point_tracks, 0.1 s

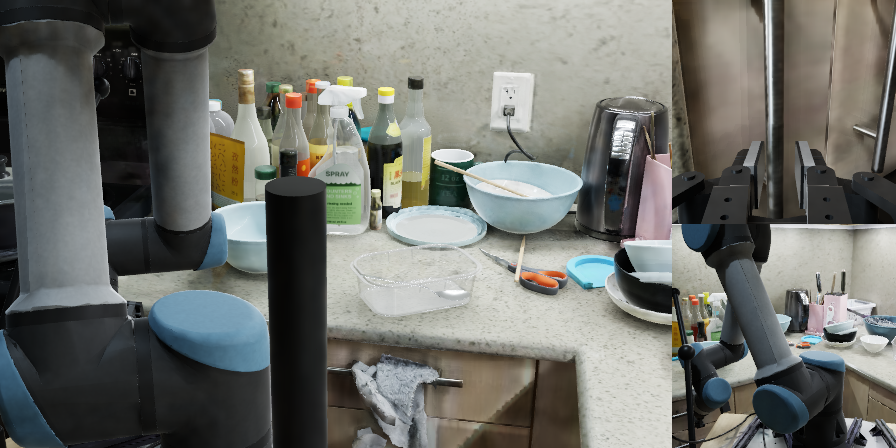R -306 196 1393, 4 27 96, -12 96 -26, 19. Camera 631, 0 -93 -37
0: (117.5, 339.8, 1.277)
1: (140.5, 338.3, 1.398)
2: (136.2, 363.2, 1.388)

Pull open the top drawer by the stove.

0: (114.3, 344.8, 1.289)
1: (140.8, 338.8, 1.410)
2: (137.0, 363.6, 1.402)
